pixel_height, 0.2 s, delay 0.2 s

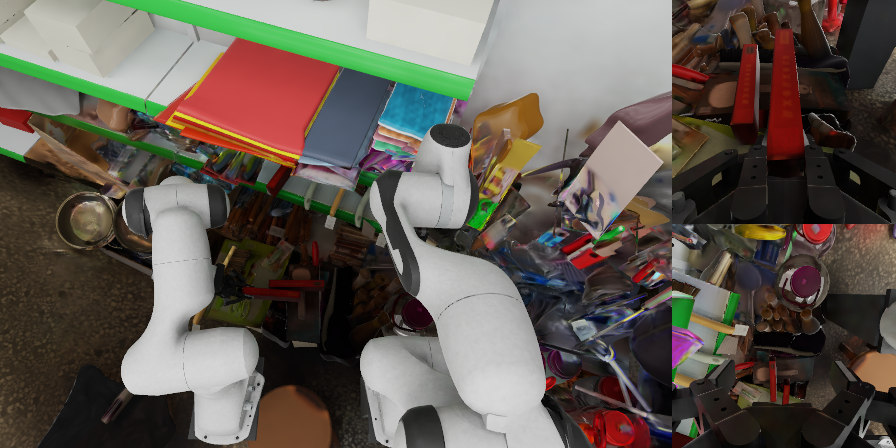R 198 850 441, -1 100 -2, -2 -2 -100, 85. L -292 1360 435, 81 58 -6, -7 0 -100, 20. Camera 1492, 1 89 46, 100 -1 0

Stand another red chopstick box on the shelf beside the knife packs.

L246287161500487500480
